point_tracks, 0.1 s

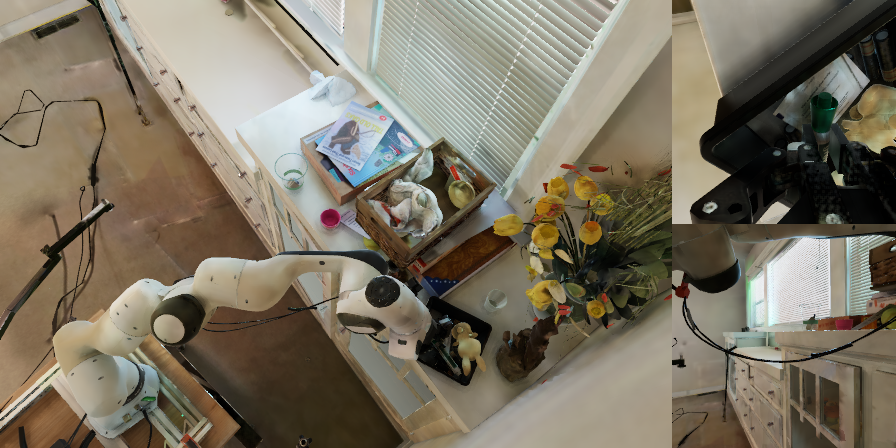R 256 304 1190, 48 50 72, 79 -61 -10, 16. Camera 1245, 0 -45 -89
0: (421.3, 329.0, 1.104)
1: (432.2, 349.7, 1.192)
2: (443.9, 341.2, 1.188)

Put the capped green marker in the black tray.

0: (421.5, 328.3, 1.099)
1: (436.1, 346.3, 1.186)
2: (442.7, 341.9, 1.183)
